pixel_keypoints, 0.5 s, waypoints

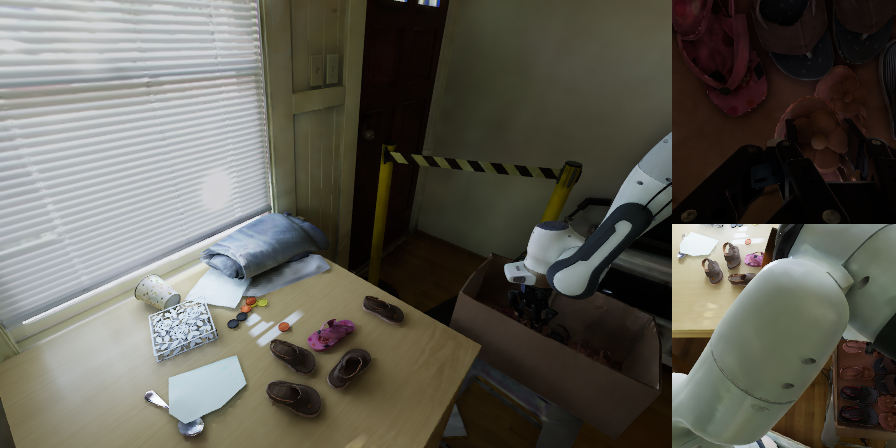R 587 306 1006, 6 88 47, 53 37 -77, 38. Camera 754, 3 -85 -52

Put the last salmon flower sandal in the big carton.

R692608515681649502687655531
